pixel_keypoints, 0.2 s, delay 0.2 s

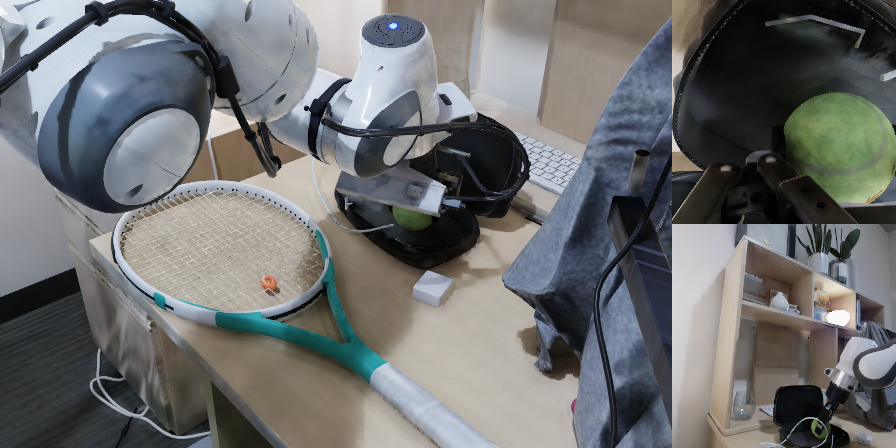R 115 -21 1057, 16 56 82, -91 -24 34, 62. Camera 604, 0 -83 -55

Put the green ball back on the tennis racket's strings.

R572379482592465490564455477
